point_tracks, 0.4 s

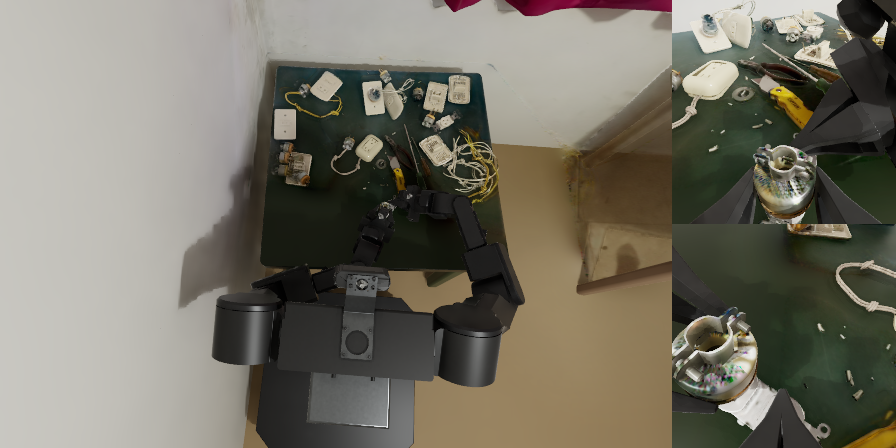R 177 -68 1227, -80 -8 60, 20 -97 14, 0. L 149 -43 1191, 37 -72 59, 91 40 -9, 37. Camera 1195, 1 -30 -96
0: (426.3, 204.5, 1.154)
1: (390.7, 205.7, 1.225)
2: (391.8, 199.7, 1.228)
10: (372.0, 238.7, 1.119)
11: (392.5, 213.8, 1.188)
12: (375.6, 206.6, 1.193)

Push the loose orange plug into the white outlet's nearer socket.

0: (425.8, 207.8, 1.174)
1: (391.0, 209.3, 1.246)
2: (392.2, 203.5, 1.250)
10: (372.0, 238.6, 1.120)
11: (386.9, 211.4, 1.190)
12: (381.0, 208.8, 1.192)
